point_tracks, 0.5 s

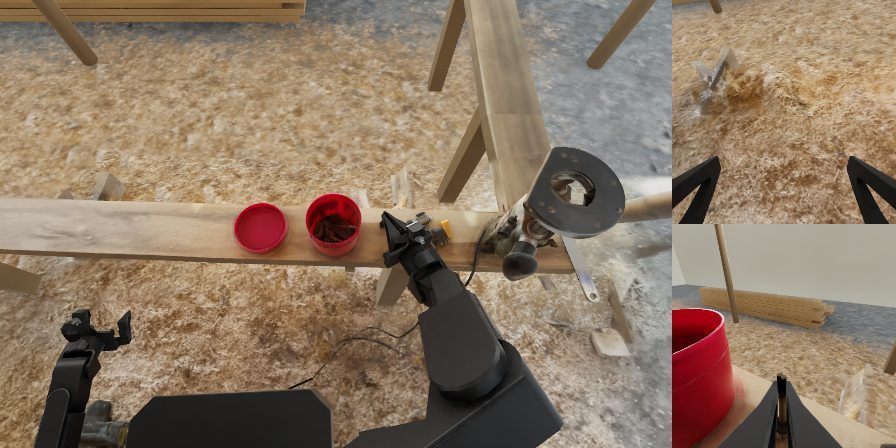R 109 -12 741, -46 -77 44, 89 -43 17, 6. L -613 248 930, -12 -51 85, 99 -1 13, 99. Base. Camera 732, -3 -41 -91
0: (418.1, 264.5, 0.688)
1: (381.5, 220.9, 0.739)
2: (391.9, 215.8, 0.744)
10: (86.1, 353.0, 0.828)
11: (132.0, 315.1, 0.938)
12: (84.2, 316.9, 0.922)
base: (0.000, 0.000, 0.000)

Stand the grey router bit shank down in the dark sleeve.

0: (418.6, 264.7, 0.690)
1: (382.9, 220.8, 0.741)
2: (391.6, 216.5, 0.745)
10: (86.2, 352.9, 0.828)
11: (132.1, 315.0, 0.938)
12: (84.4, 316.8, 0.922)
